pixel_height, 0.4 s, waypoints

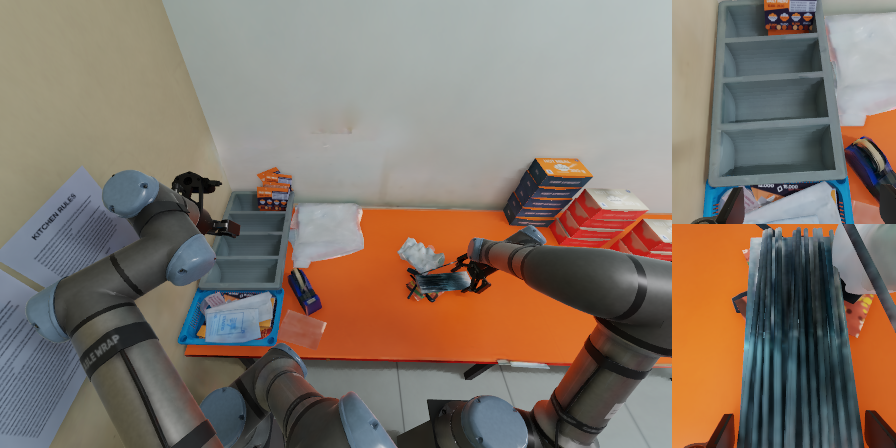R 468 956 542, -59 81 -9, -16 0 99, 88. L -305 567 460, 4 89 46, 100 -2 -4, 88. Camera 975, 0 75 66, 100 0 0

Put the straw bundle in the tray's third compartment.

R456282017499500500460
